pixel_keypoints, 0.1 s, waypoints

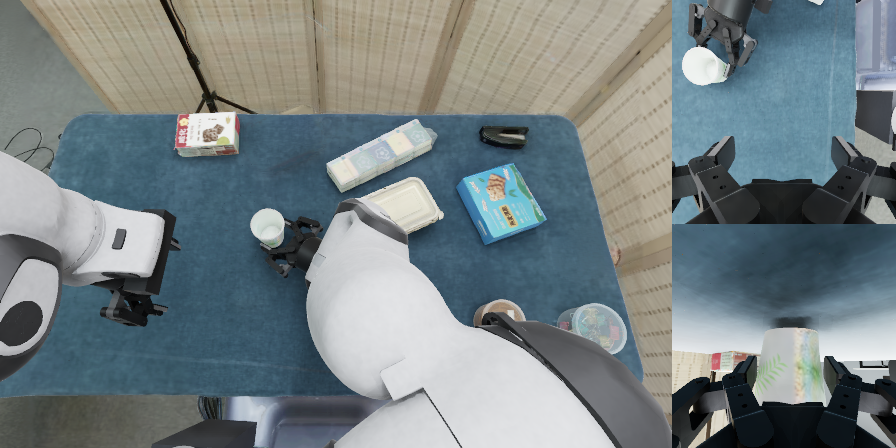R -134 26 817, -73 -32 60, -58 77 -28, 59. L -251 79 539, 11 35 93, -6 94 -34, 85. Camera 821, 0 -35 -94

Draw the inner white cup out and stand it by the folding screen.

R482543460454494464434533466 L305542547355625535368525532
